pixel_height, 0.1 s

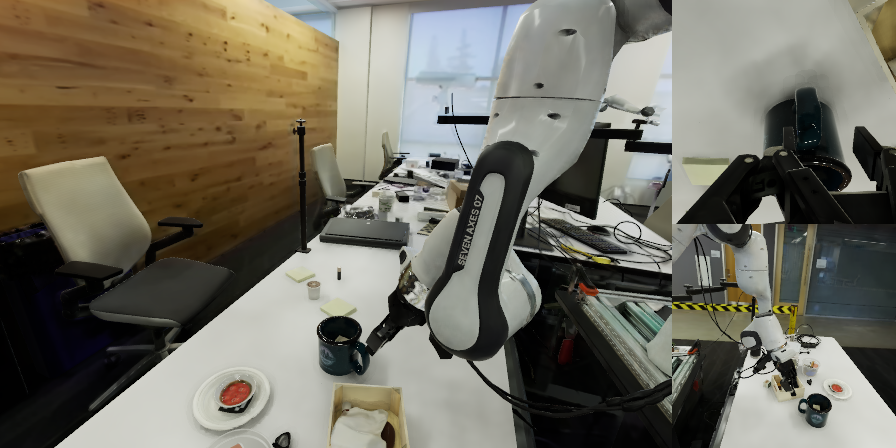R 91 447 544, -34 89 30, -66 0 -75, 48. Camera 564, 0 33 94, 100 -1 0

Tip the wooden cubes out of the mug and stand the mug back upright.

R369359061501503501501
